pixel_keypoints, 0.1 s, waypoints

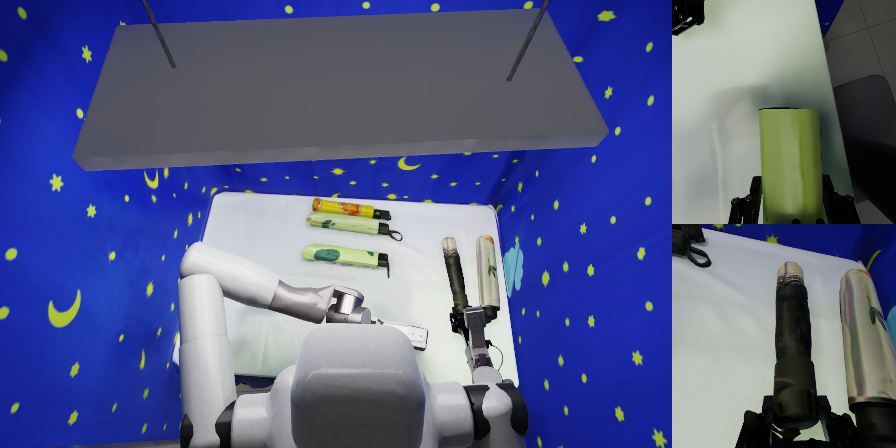R 374 257 1123, 4 -51 86, 98 -12 -12, 42. L 132 331 1019, 40 52 76, -23 85 -47, 55. Camera 1142, -1 -47 -88

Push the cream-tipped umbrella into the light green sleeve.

R637696482621648485636645481 L527639500541676508546643497
